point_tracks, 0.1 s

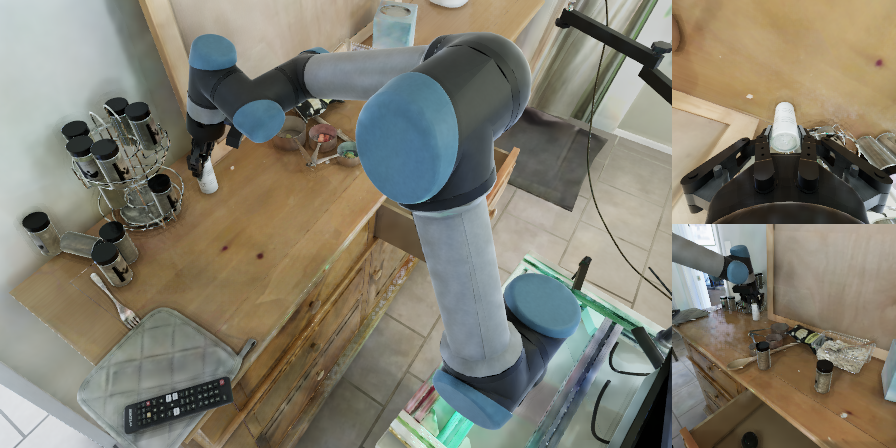R -291 -130 987, -30 55 78, -17 77 -61, 38. Camera 1054, 0 -62 -78
0: (206.0, 124.1, 0.893)
1: (206.5, 154.9, 1.004)
2: (197.1, 173.4, 0.969)

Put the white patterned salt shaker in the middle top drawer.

0: (203.8, 116.7, 0.881)
1: (201.6, 154.9, 0.981)
2: (198.3, 161.3, 0.968)
